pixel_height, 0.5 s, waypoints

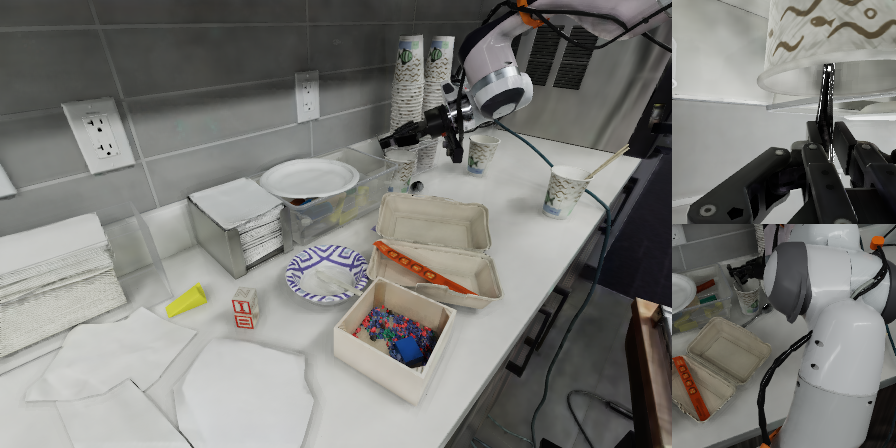R 131 284 844, -90 41 11, -13 -2 -99, 16. Camera 430, 0 54 84, 100 0 0

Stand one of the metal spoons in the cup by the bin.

R387142149499500500515
